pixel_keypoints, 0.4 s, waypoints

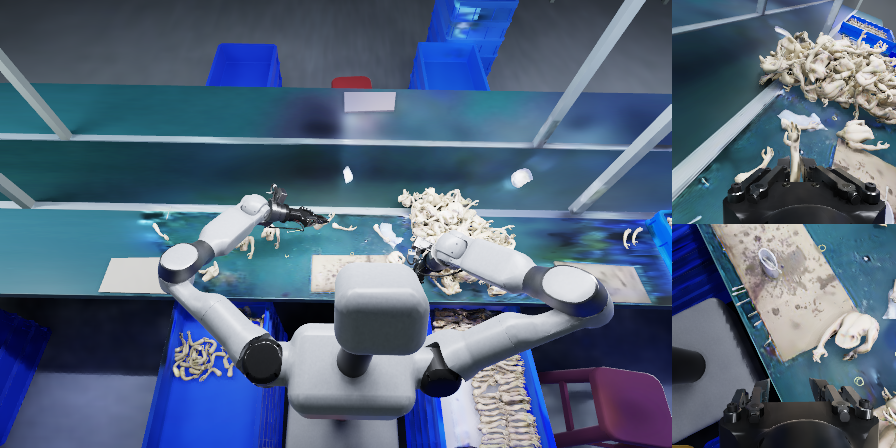R 259 202 1294, -27 46 85, 44 -73 53, 45. L -35 -13 1403, 84 14 53, 35 60 -72, 11. Camera 1332, 1 -52 -85

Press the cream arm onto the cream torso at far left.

R573542519545568498553548511 L457499480488495474486492470
